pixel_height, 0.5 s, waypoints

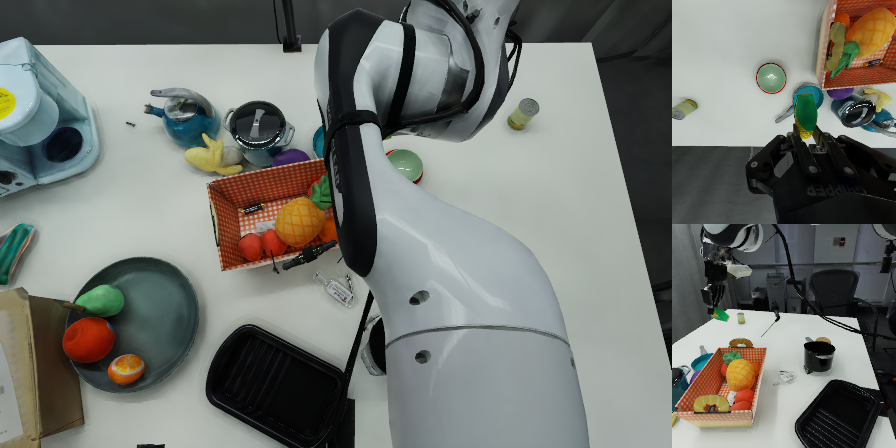R 80 569 390, -15 96 24, -98 -11 -16, 29. Camera 782, 0 96 29, 100 0 0

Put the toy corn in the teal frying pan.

R351121123484613540471
